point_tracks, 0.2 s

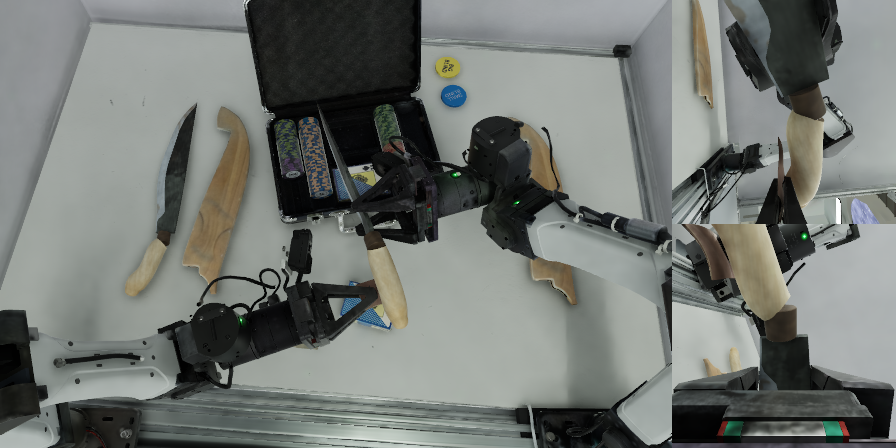R 38 -9 676, -96 27 -4, -16 -69 -70, 41. L 37 92 642, 95 -31 4, -7 -33 -94, 4. Camera 851, 0 -38 -92
0: (452.1, 192.2, 0.681)
1: (367.7, 232.9, 0.698)
2: (361.9, 200.2, 0.655)
10: (273.4, 328.7, 0.637)
11: (365.5, 296.1, 0.630)
12: (365.8, 299.8, 0.653)

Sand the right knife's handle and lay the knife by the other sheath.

0: (452.1, 192.2, 0.681)
1: (367.1, 229.3, 0.693)
2: (362.6, 204.2, 0.659)
10: (271.1, 327.8, 0.630)
11: (363.7, 294.7, 0.617)
12: (365.0, 297.6, 0.636)
